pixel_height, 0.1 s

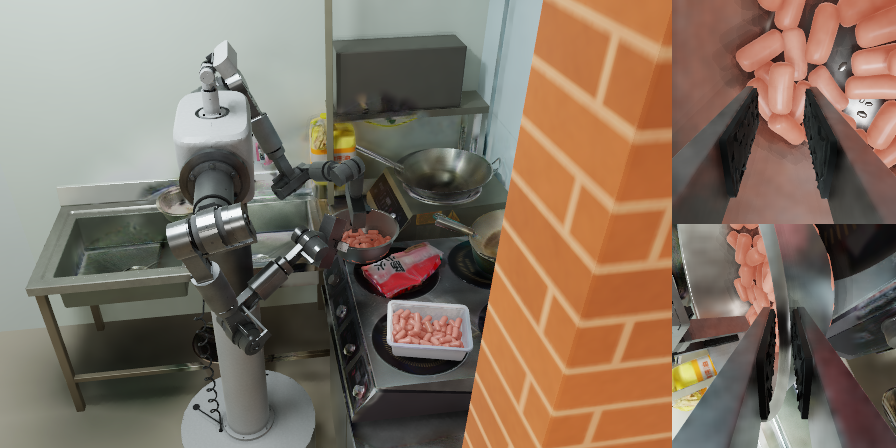R 28 1227 1664, 42 62 67, -33 79 -52, 8. L 65 1257 1822, -1 96 29, 15 29 -95, 25. Camera 1328, 0 56 83, 100 0 0

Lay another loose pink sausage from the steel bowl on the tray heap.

R344246101500500500495 L354230051500502500499
